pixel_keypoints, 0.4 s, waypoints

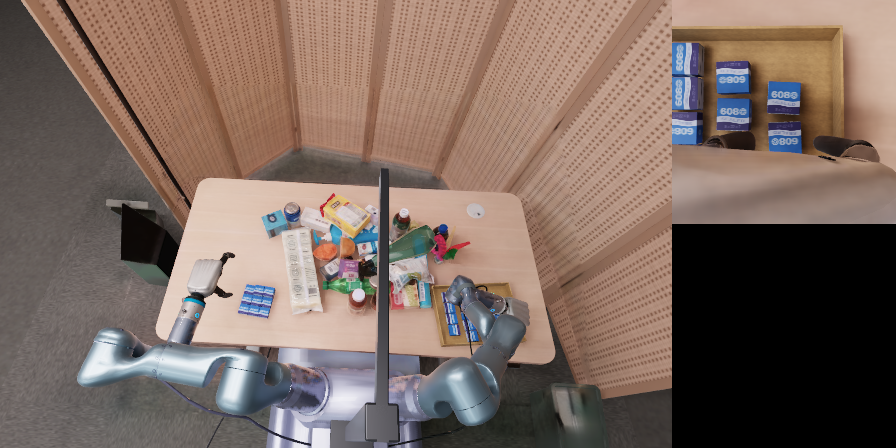R 583 302 1273, -3 12 99, 100 -3 3, 50, tips -29 89 117, -46 134 134, -46 75 91, -54 66 71, -70 68 55. L -319 156 1113, 49 14 86, 3 -99 15, 100, tips -2 67 138, 8 157 138, 18 75 88, 38 80 89, 57 85 83. Camera 1308, 1 -51 -86

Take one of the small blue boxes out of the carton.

R681643535654637532671636532i500500500
